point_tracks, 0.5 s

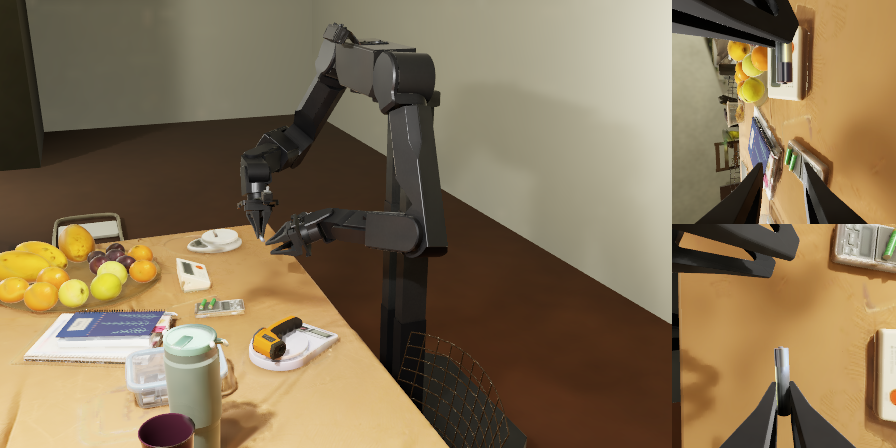R -207 28 1943, 8 99 -10, -93 3 -37, 8. L -167 60 1861, -92 36 16, 39 80 45, 27. Base. Camera 817, 0 -94 -34
0: (257.2, 190.7, 1.955)
1: (265.1, 234.0, 1.948)
2: (255.0, 234.4, 1.938)
10: (314.2, 230.4, 1.842)
11: (276.0, 254.0, 1.872)
12: (268.2, 239.7, 1.851)
base: (0.000, 0.000, 0.000)

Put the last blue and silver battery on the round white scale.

0: (241.3, 185.9, 2.059)
1: (250.0, 226.6, 2.051)
2: (242.4, 227.3, 2.042)
10: (321.8, 232.8, 1.793)
11: (282.4, 257.2, 1.821)
12: (274.4, 242.2, 1.800)
